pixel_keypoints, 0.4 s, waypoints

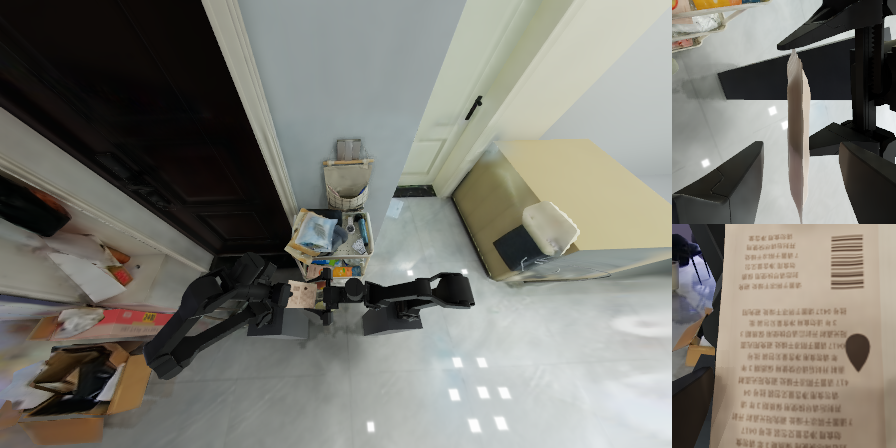R -101 259 680, -99 7 13, -2 -93 36, 82. L -163 227 615, 61 34 72, 78 -9 -62, 35. Camera 1094, 0 -53 -85

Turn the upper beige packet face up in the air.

R504605489470628493471587488 L417599500457605495445602505
